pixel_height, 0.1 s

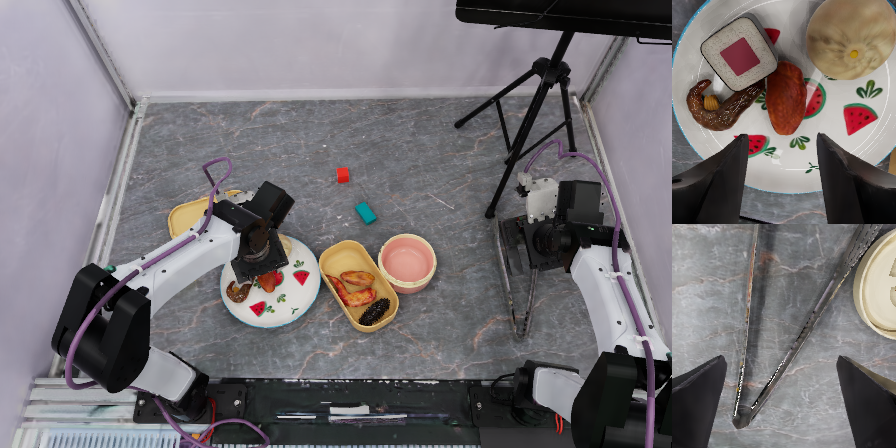R 343 871 418, -5 87 50, 98 -7 21, 84. L -172 902 411, -14 94 31, 92 1 39, 48. Camera 969, -3 87 49, 100 3 0

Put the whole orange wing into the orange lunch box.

R532257099 L263270069500501500499
